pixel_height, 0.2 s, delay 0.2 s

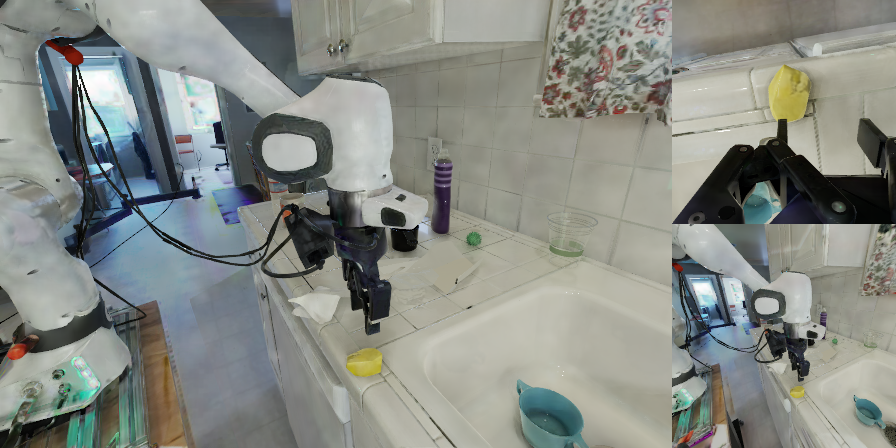R 22 330 426, 1 100 -1, -29 1 96, 60. Camera 614, -3 37 93, 100 7 0

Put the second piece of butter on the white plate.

R369326284500500501499
